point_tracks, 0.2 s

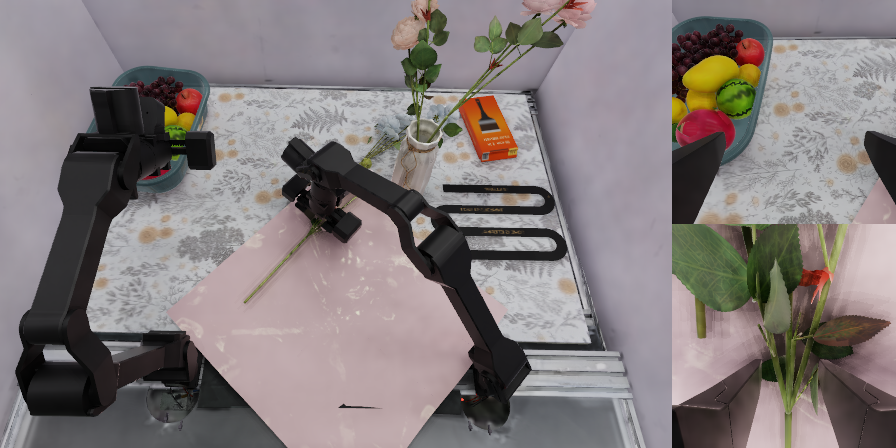R -41 -4 929, -12 45 89, 77 60 -20, 34. L -296 -148 721, 0 -36 93, 100 2 1, 86. Camera 845, 1 -46 -89
0: (323.2, 196.4, 0.823)
1: (309.6, 215.5, 0.935)
2: (327.3, 229.5, 0.924)
10: (143.9, 156.4, 0.609)
11: (202.7, 143.4, 0.721)
12: (144.2, 142.2, 0.720)

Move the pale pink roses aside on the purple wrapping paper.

0: (323.3, 196.5, 0.823)
1: (309.4, 215.5, 0.935)
2: (327.6, 229.9, 0.924)
10: (143.9, 156.4, 0.609)
11: (202.7, 143.4, 0.721)
12: (144.1, 142.2, 0.720)
